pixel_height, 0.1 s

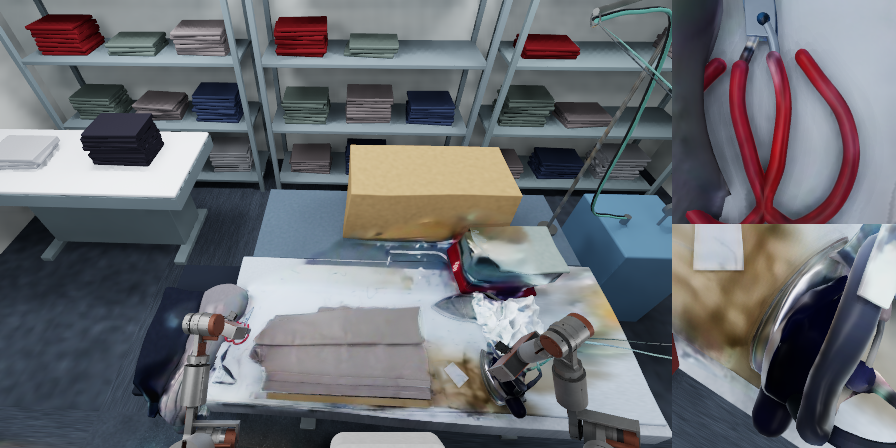R 503 1093 444, -1 97 25, 79 -14 60, 84. L -385 1245 645, 22 88 42, 92 -4 -40, 84. Camera 1291, -1 72 69, 100 1 0

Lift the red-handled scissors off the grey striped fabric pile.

R501362198 L236326038505501502500
